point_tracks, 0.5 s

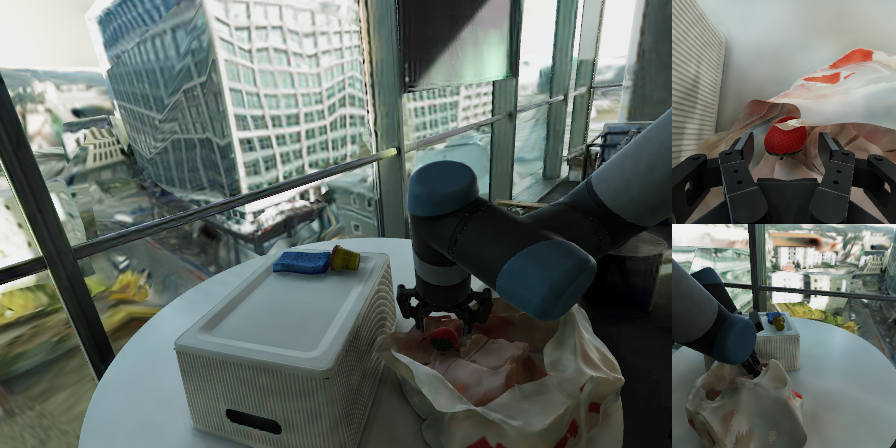R 176 166 585, 21 72 66, 96 0 -29, 58. Camera 491, -11 -93 -34
0: (442.7, 280.0, 0.506)
1: (419.2, 323.6, 0.596)
2: (468.7, 327.4, 0.573)

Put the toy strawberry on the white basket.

0: (443.8, 295.0, 0.529)
1: (421.0, 335.2, 0.619)
2: (468.9, 339.1, 0.596)
